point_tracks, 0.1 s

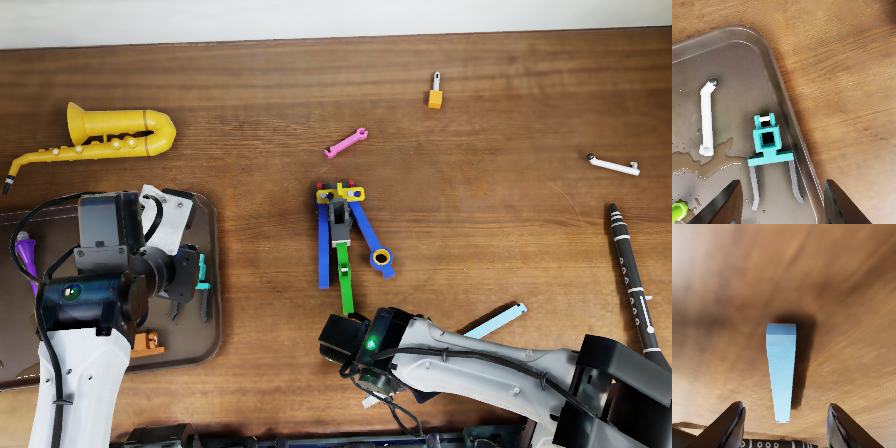R 150 189 817, 43 9 90, -48 -82 31, 40. L -211 45 753, 9 -12 99, 98 19 -7, 39. Camera 890, 0 -36 -93
0: (412.9, 362.9, 0.709)
1: (448.6, 370.4, 0.807)
2: (426.9, 334.3, 0.826)
10: (142.0, 276.6, 0.635)
11: (201.4, 261.6, 0.751)
12: (160.0, 253.3, 0.755)

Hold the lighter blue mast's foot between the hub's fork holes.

0: (415.9, 361.9, 0.716)
1: (450.8, 369.4, 0.815)
2: (429.5, 333.6, 0.834)
10: (141.5, 275.9, 0.634)
11: (200.8, 260.5, 0.750)
12: (159.1, 252.2, 0.754)
